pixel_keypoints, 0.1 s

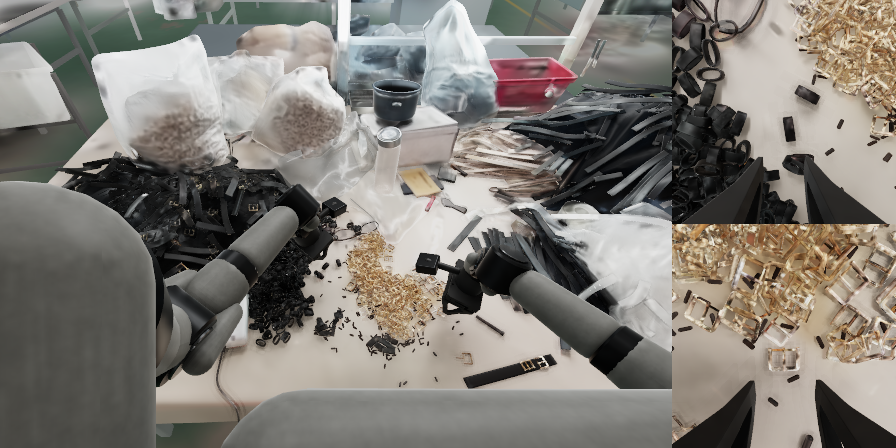R 252 177 736, -16 64 75, 43 -64 64, 37. L -41 69 799, 24 49 84, 70 51 -50, 26. Base. Camera 690, 1 -70 -72

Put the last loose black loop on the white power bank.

R638576500610635498615602503 L473512523494551525482539519 B500500498
